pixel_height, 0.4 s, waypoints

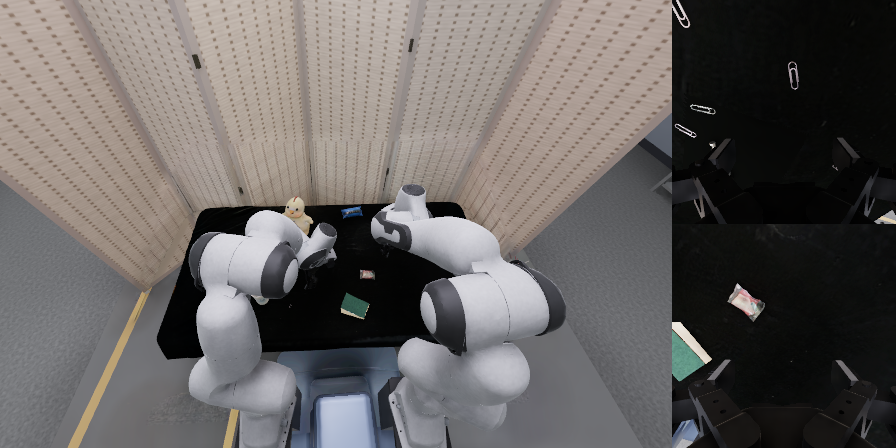R 240 899 602, 0 100 0, 84 0 54, 85. L -131 1054 555, -34 94 -8, 41 7 -91, 85. Camera 1109, 1 78 63, 100 -1 0

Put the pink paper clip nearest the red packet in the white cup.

R395250210500500500499 L309278055506493476457
